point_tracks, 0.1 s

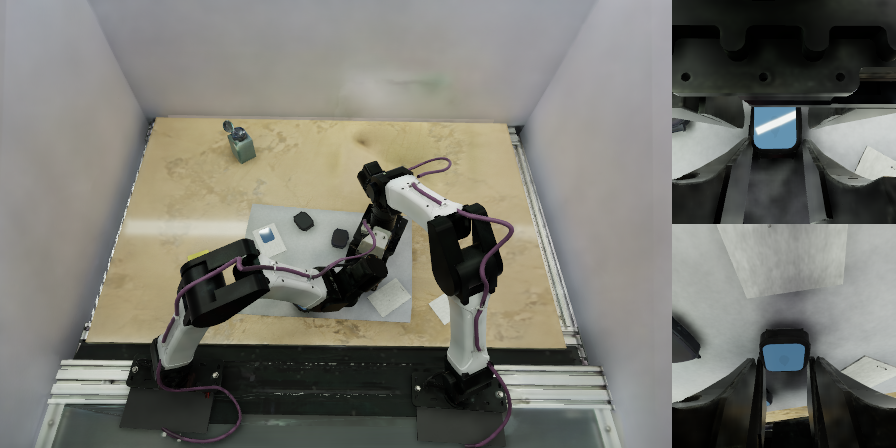R 91 70 1042, -2 50 86, 90 38 -20, 52. L 79 100 1038, 36 -40 84, 90 38 -20, 40. Camera 966, 2 -50 -86
0: (377.8, 228.3, 0.939)
1: (359.3, 246.4, 1.049)
2: (385.9, 257.8, 1.035)
10: (352.0, 289.7, 0.937)
11: (378.8, 268.9, 1.032)
12: (356.6, 259.2, 1.044)

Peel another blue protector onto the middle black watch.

0: (377.6, 227.3, 0.937)
1: (359.0, 245.1, 1.048)
2: (385.6, 256.6, 1.034)
10: (352.1, 289.6, 0.937)
11: (383.7, 270.9, 1.029)
12: (351.9, 257.0, 1.047)
